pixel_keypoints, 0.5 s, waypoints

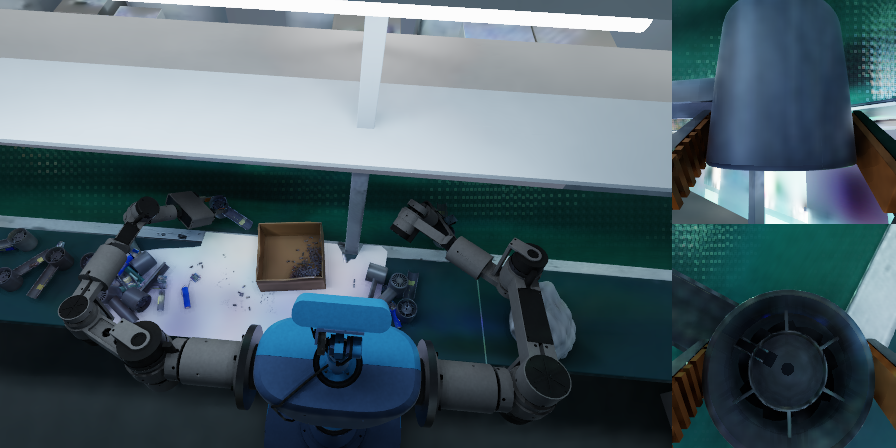R 364 28 1322, 49 25 83, 40 78 -47, 60. L -409 -66 1366, 56 -17 81, -71 -61 36, 60. Camera 1203, 1 -54 -84

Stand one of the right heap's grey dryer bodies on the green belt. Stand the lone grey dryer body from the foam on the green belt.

R599488522603490518615514522 L360463528383447524395465527
